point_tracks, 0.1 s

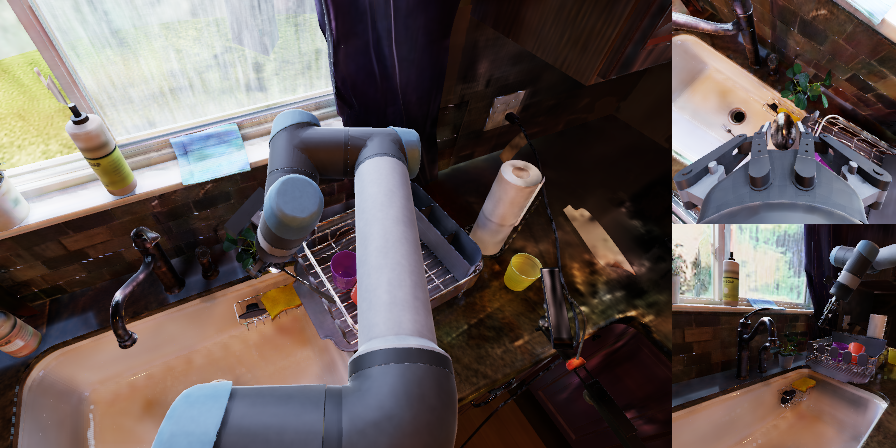R -136 67 735, -29 33 90, 54 -72 43, 38. Camera 861, 0 -63 -77
0: (277.3, 240.5, 0.627)
1: (259.8, 268.6, 0.722)
2: (277.6, 246.6, 0.747)

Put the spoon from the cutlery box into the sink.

0: (233.5, 297.4, 0.585)
1: (231.3, 322.5, 0.681)
2: (236.3, 312.7, 0.692)
